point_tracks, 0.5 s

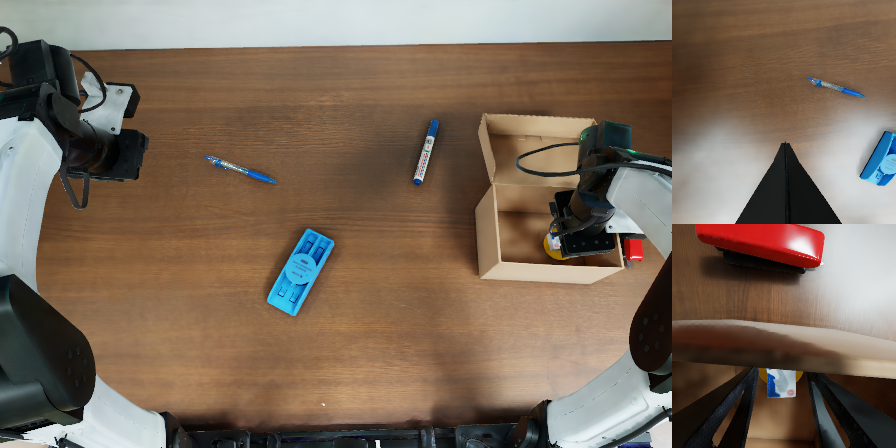R 396 25 793, 25 36 90, 3 93 -37, 50. L -308 -91 704, 3 4 100, 100 8 -3, 0. Camera 791, 1 -35 -94
0: (587.7, 212.0, 0.684)
1: (566.5, 219.7, 0.806)
2: (575.6, 259.0, 0.779)
10: (85.2, 146.5, 0.584)
11: (136.7, 163.5, 0.703)
12: (123.6, 162.5, 0.704)

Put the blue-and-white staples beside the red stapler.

0: (584.2, 212.6, 0.688)
1: (563.0, 219.8, 0.810)
2: (573.0, 259.5, 0.783)
10: (85.2, 146.7, 0.584)
11: (136.7, 163.5, 0.703)
12: (123.5, 162.5, 0.704)
